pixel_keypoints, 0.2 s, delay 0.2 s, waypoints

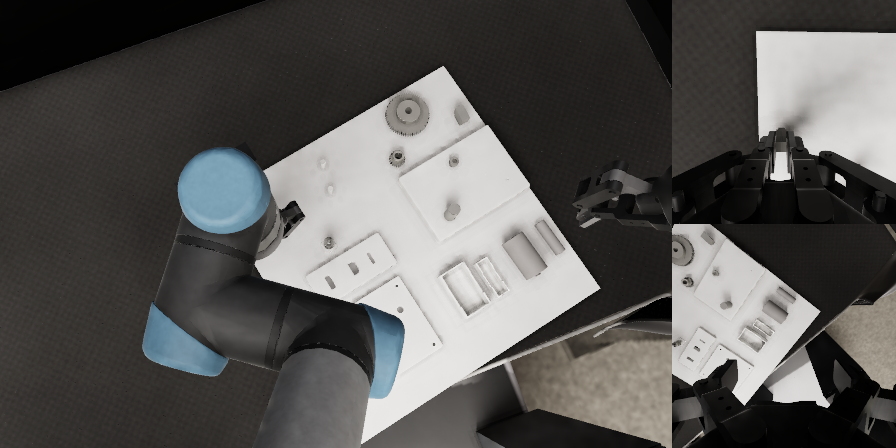R 269 9 544, -1 23 97, 93 36 -8, 85. L -97 29 806, 0 21 98, 85 -52 11, 10. Camera 833, 0 -21 -98

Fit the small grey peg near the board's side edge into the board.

L417507477436529480423541481
